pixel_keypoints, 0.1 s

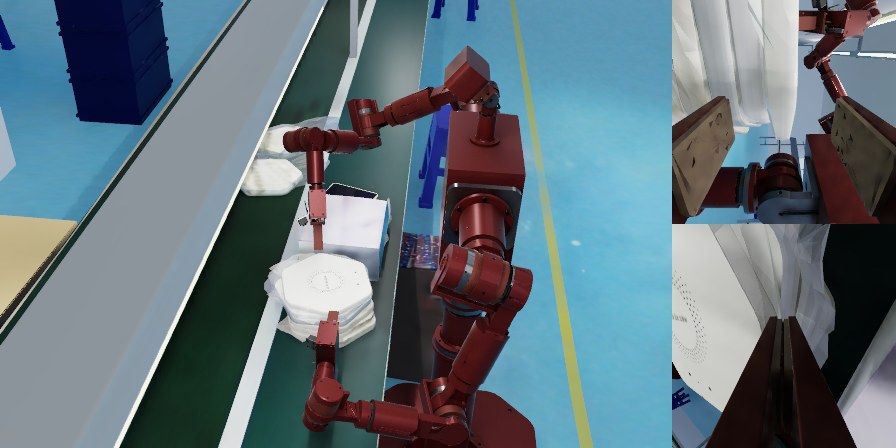R -46 55 1989, 4 100 -2, -6 2 100, 0. L -6 234 1762, 12 -56 82, 0 -82 -57, 47. Camera 1300, 0 -83 -56

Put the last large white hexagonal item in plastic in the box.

R481467502483535502482535502 L490702502496633503496662500
